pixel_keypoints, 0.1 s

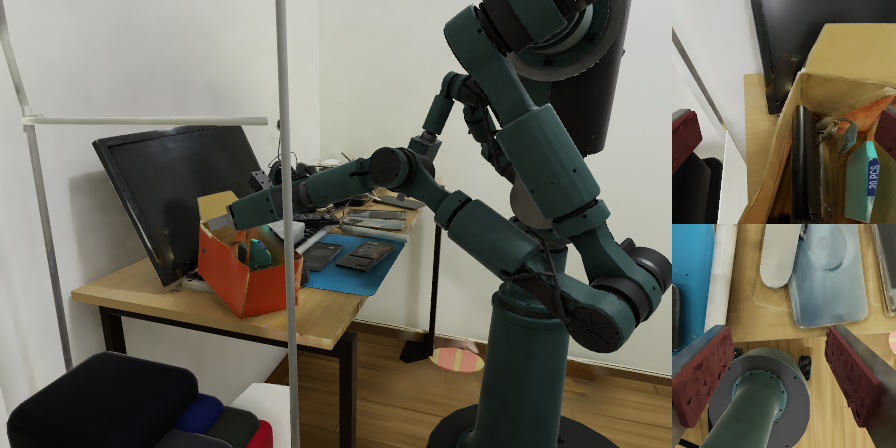R 170 -74 1174, -33 88 35, 40 -21 89, 45. L -156 -11 759, -80 22 56, 52 -22 82, 86. Camera 381, 0 -95 -30

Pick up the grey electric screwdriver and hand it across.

R582407452557478467566470460 L459460501424478501379499501
